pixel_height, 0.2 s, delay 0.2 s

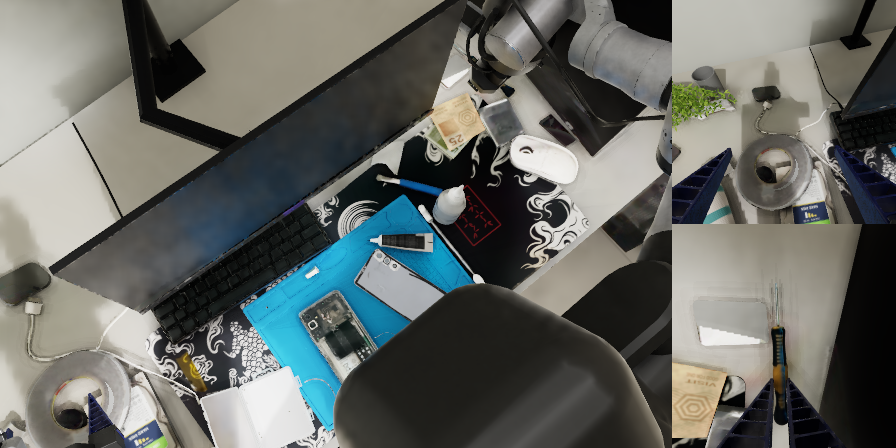R 270 1062 534, -2 97 24, 71 -16 68, 14. L -355 874 -25, -34 55 76, 92 2 40, 103. Camera 1081, 0 97 25, 100 0 0

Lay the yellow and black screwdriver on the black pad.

R494083064504503503486
